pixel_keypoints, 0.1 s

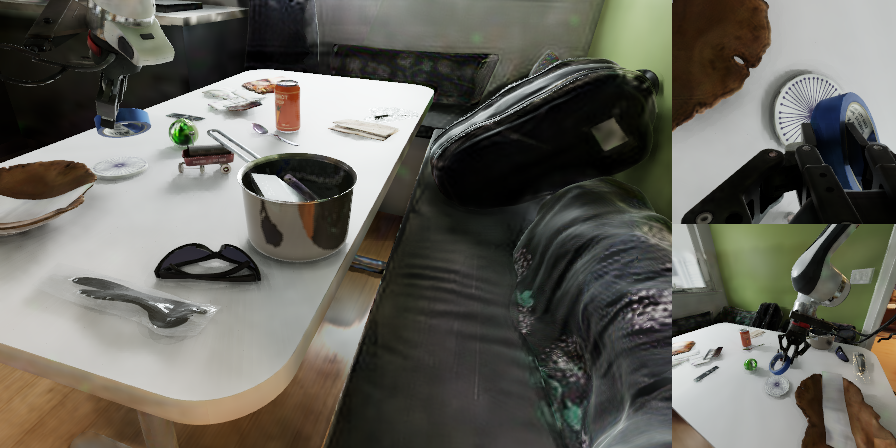R -405 -192 759, -44 61 65, -12 -76 64, 26. Camera 356, 4 -86 -50

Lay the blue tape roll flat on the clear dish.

R295275530277354536280343512
